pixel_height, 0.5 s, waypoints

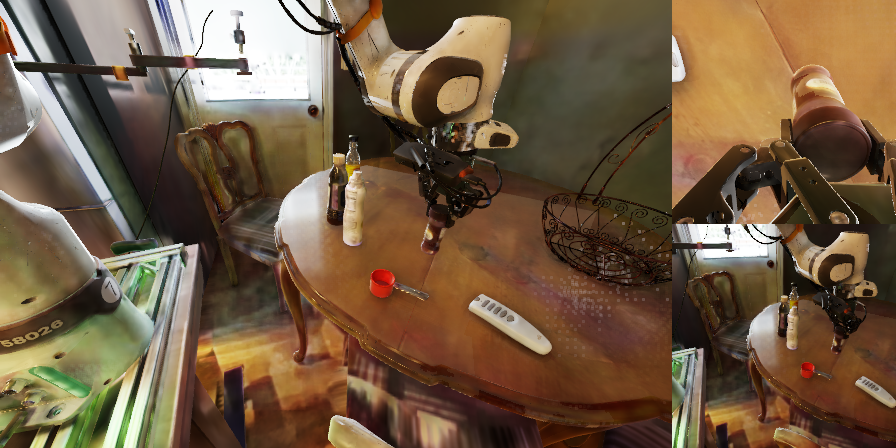R 239 283 462, 10 99 7, -50 -1 87, 50. Camera 412, 1 55 84, 100 -1 0

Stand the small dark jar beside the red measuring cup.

R379223125501472498460
